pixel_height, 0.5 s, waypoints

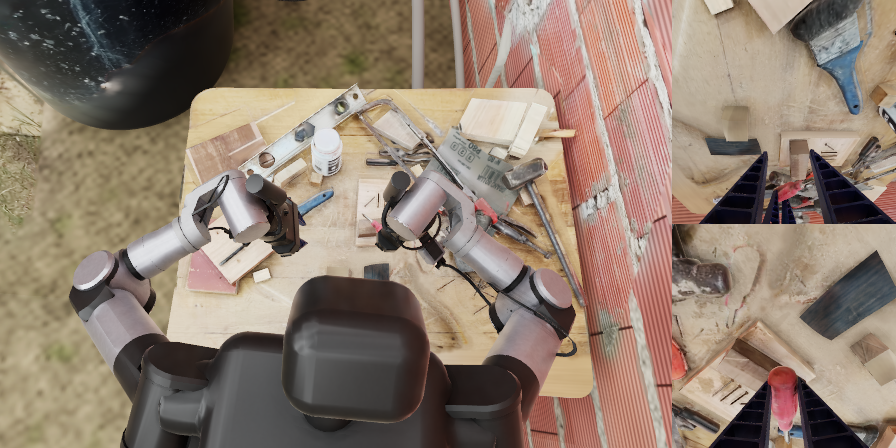R 139 1199 346, -2 100 2, -70 0 -72, 24. L -62 1167 347, 31 95 9, -9 -6 99, 41. Camera 1302, 1 95 30, 100 -1 0

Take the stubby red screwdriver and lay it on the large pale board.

R376234106500433500476 L317235138501465490501
